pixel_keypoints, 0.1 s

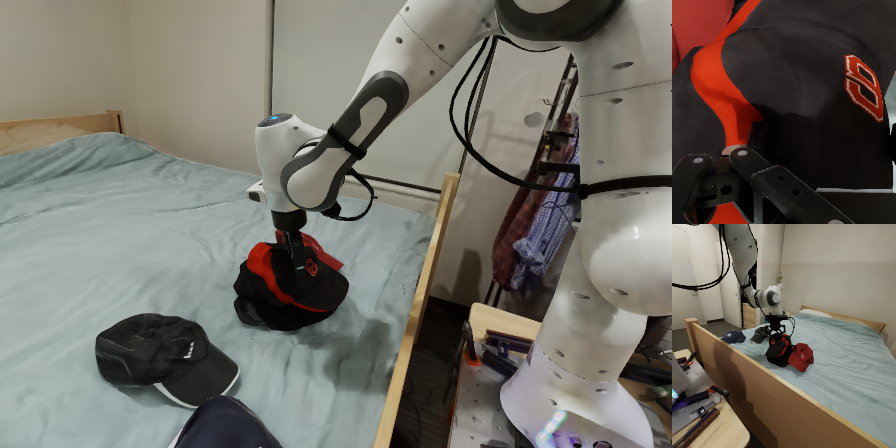R -94 91 814, 5 82 57, 30 54 -79, 80. Camera 570, 9 -91 -41

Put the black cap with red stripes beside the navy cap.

R458493492461545472466568510
